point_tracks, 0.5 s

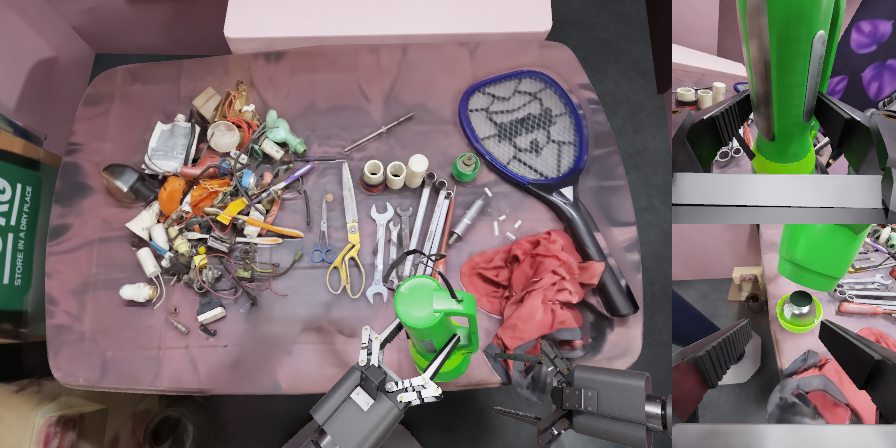R 248 243 668, -71 7 70, 15 -96 24, 72. L 130 135 583, 69 -69 23, 67 48 -56, 61. Camera 806, -7 -25 -97
0: (584.1, 399.1, 0.584)
1: (495.6, 414.2, 0.657)
2: (499.0, 351.5, 0.679)
10: (373.6, 394.2, 0.555)
11: (458.4, 343.7, 0.560)
12: (410.2, 306.6, 0.605)

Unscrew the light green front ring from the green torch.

0: (594.8, 398.0, 0.574)
1: (505.0, 417.2, 0.646)
2: (505.7, 351.1, 0.669)
10: (362.1, 380.9, 0.521)
11: (427.4, 319.0, 0.575)
12: (401.6, 309.0, 0.601)
